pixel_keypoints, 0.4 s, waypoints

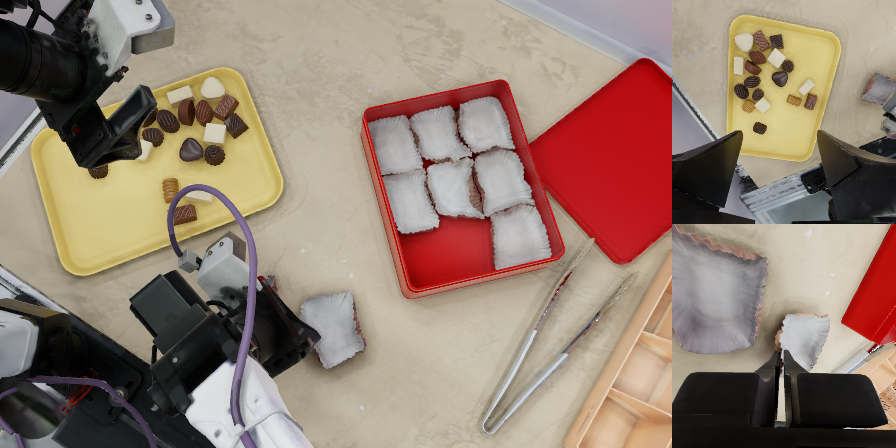R -35 133 708, 35 -16 92, 75 -54 -38, 2. L -236 -118 626, 42 0 91, 52 82 -24, 87. Camera 751, 0 -27 -96

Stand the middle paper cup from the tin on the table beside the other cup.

R426721510465667508475657510
